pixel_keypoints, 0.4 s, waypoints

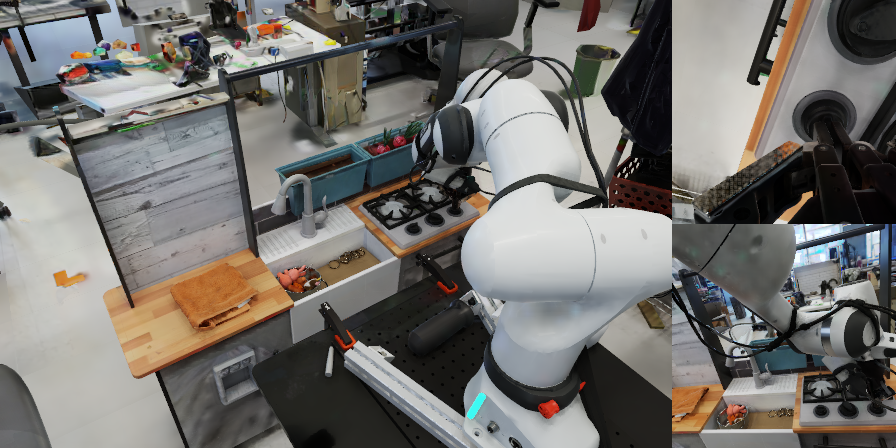R 356 -60 1503, 12 71 69, -79 -35 50, 8. Camera 1072, 0 -77 -64

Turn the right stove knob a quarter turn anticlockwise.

R622427495622469505616472495
